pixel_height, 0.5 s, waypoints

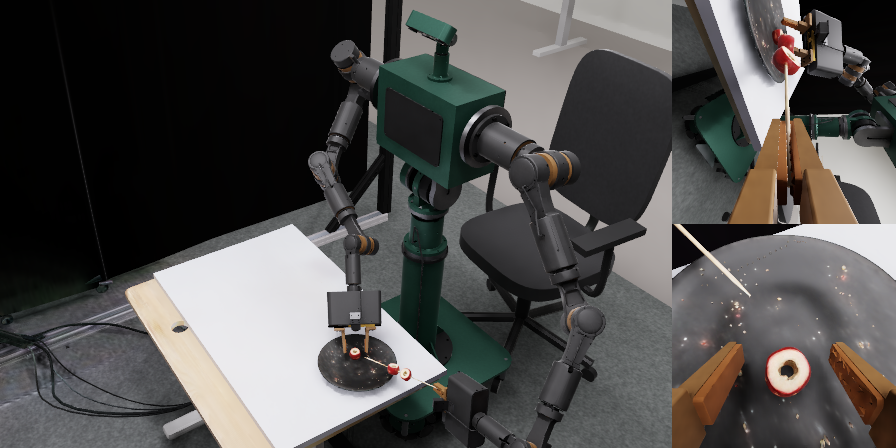R 51 1304 1330, 3 70 -71, -100 0 -4, 49. L 243 1258 1147, -47 26 85, 2 -95 30, 1. Camera 1343, 0 56 83, 100 0 0

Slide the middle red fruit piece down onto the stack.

R356346047500499500499 L438387092508498494499
